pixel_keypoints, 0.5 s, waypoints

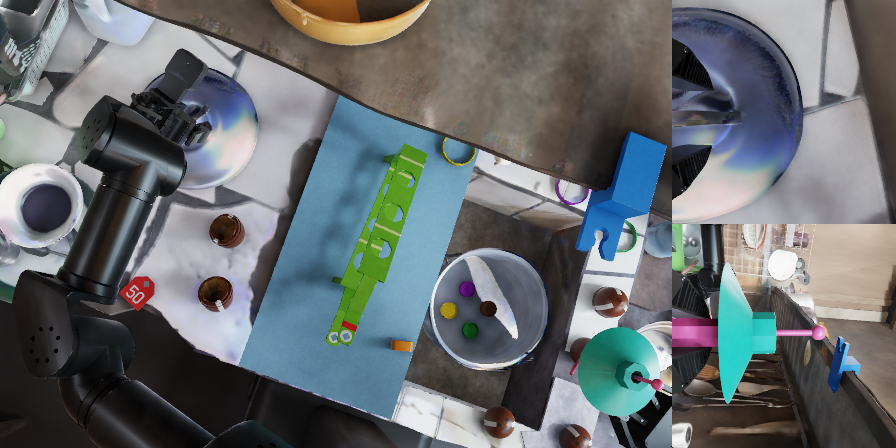R 349 187 801, -67 -68 -30, 68 -72 12, 22. L -262 -190 1125, 13 -20 97, 80 61 2, 46. Camera 1380, 12 -13 -98

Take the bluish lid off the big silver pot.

R815796500763724501773707498 L329342480372357482340320482
